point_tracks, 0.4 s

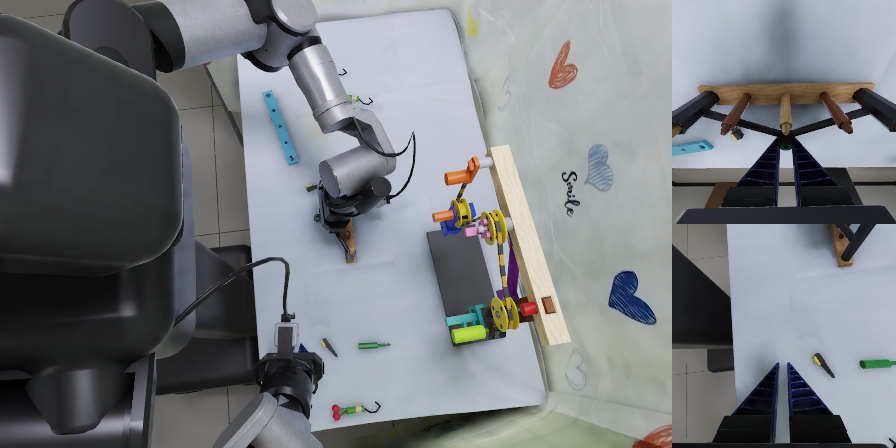R -82 259 895, -1 -24 97, 100 -2 0, 13. L -30 -15 974, -21 29 93, 13 95 -27, 18. Camera 970, 0 -27 -96
0: (291.7, 380.6, 0.779)
1: (289.1, 347.0, 0.895)
2: (305.0, 346.6, 0.895)
10: (333.4, 199.1, 0.861)
11: (323.9, 225.2, 0.968)
12: (321.9, 209.5, 0.979)

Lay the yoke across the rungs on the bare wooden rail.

0: (291.5, 380.5, 0.779)
1: (288.9, 346.9, 0.895)
2: (305.0, 346.6, 0.896)
10: (333.4, 199.1, 0.861)
11: (324.3, 228.4, 0.966)
12: (321.5, 206.4, 0.981)
